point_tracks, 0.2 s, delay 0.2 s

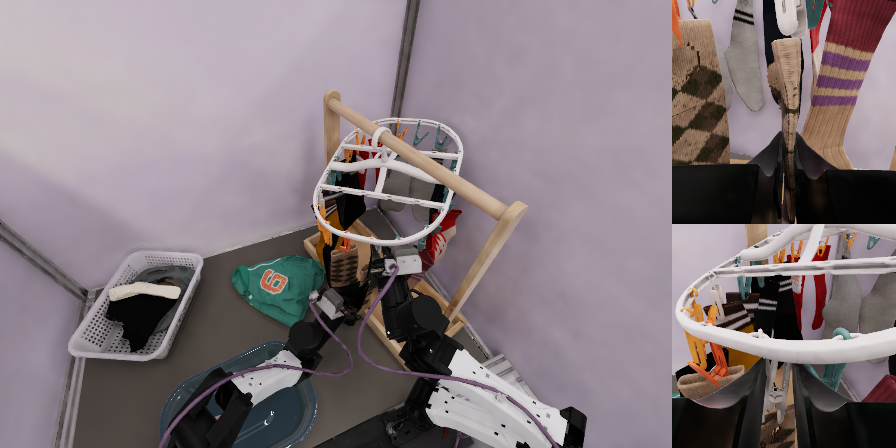R 95 52 660, -13 -88 45, 99 -10 9, 18. L 76 148 744, 64 -77 5, 68 53 -51, 5. Camera 916, 0 -68 -73
0: (390.0, 300.5, 0.607)
1: (370.2, 248.0, 0.658)
2: (386.8, 246.1, 0.662)
10: (335.8, 319.5, 0.738)
11: (369.8, 285.5, 0.738)
12: (362.7, 279.4, 0.750)

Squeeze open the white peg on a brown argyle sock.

0: (392.6, 298.9, 0.598)
1: (373.4, 245.6, 0.650)
2: (387.6, 244.0, 0.653)
10: (314.0, 331.4, 0.690)
11: (348.5, 293.7, 0.688)
12: (342.5, 288.2, 0.698)
